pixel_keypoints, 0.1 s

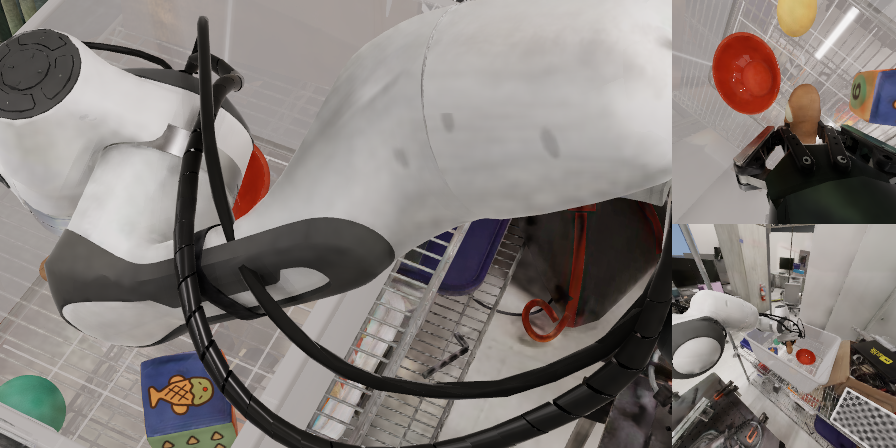R -201 41 931, -2 40 92, 18 90 -39, 46. Camera 852, 0 -61 -79

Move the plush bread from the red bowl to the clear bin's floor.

R270529544293580531296616548
